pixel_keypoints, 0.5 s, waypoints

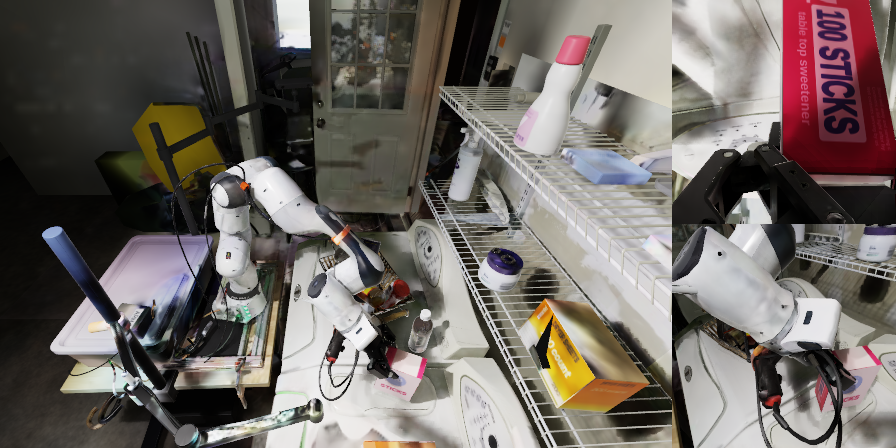R 169 394 869, 64 71 28, 32 -58 75, 58. Camera 1004, 0 -78 -63

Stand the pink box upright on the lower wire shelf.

R540616442568669458570651426
